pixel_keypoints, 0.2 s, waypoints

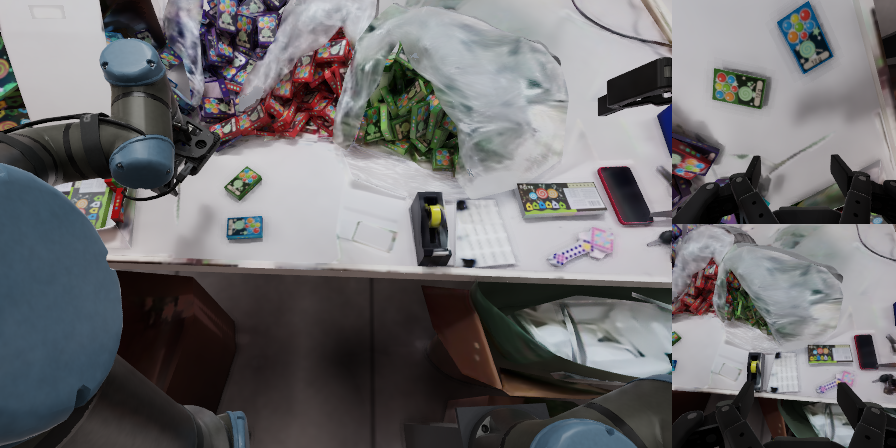R 351 -136 433, -3 -1 100, 100 -3 3, 88. L -317 -97 783, -12 41 91, -42 81 -42, 79. Camera 747, 2 -46 -89

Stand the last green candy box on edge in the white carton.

R890261500753327500846325500 L395398522370452519402401518
